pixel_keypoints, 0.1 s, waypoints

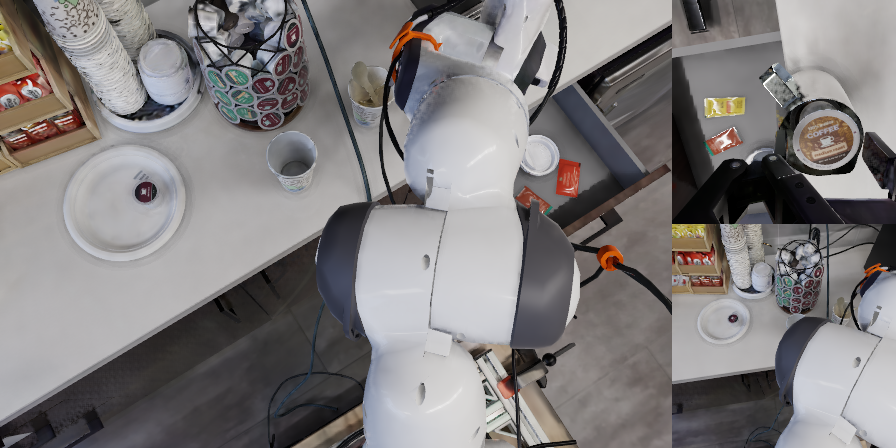R 248 -212 1068, 2 28 96, -37 -89 27, 59. Camera 1086, 0 -26 -96

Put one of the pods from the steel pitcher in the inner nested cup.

R651274507644354507625296507
